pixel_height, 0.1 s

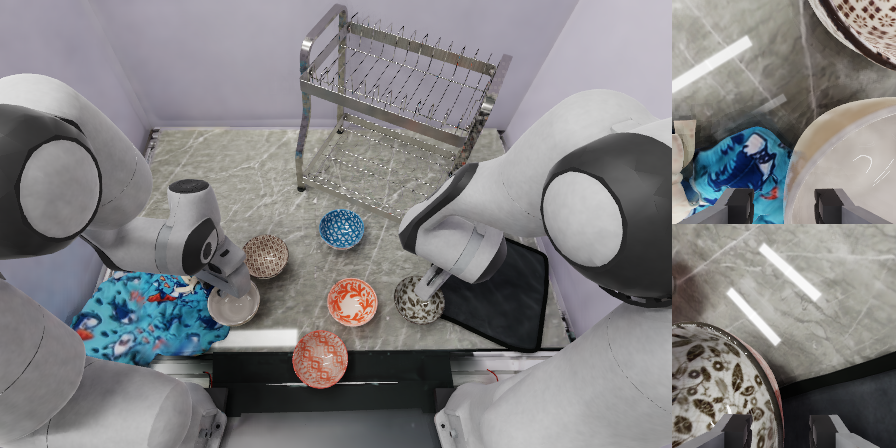R 248 800 321, -20 96 -20, 67 28 69, 31. L -267 799 303, -3 94 -34, 87 -14 -47, 33. Camera 856, 2 86 51, 100 -2 0

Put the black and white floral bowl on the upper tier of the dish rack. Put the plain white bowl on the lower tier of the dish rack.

R434282055500500500502 L214289058500500500499
